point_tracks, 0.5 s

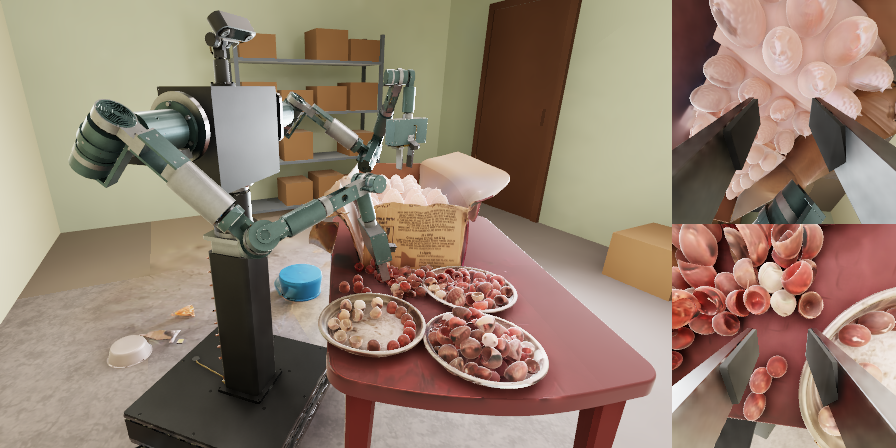R 136 140 1085, 26 89 37, 17 34 -93, 38. L 238 -208 1303, 0 94 34, -82 19 -53, 40. Camera 578, 0 -94 -34
0: (373.5, 236.1, 1.040)
1: (380.1, 267.9, 1.112)
2: (385.8, 277.1, 1.058)
10: (406.7, 128.9, 1.262)
11: (398.1, 165.2, 1.287)
12: (410.6, 163.4, 1.320)

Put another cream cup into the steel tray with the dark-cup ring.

0: (373.7, 239.5, 1.042)
1: (380.3, 271.0, 1.114)
2: (386.0, 280.3, 1.061)
10: (406.7, 128.9, 1.262)
11: (398.1, 165.2, 1.287)
12: (410.6, 163.3, 1.319)
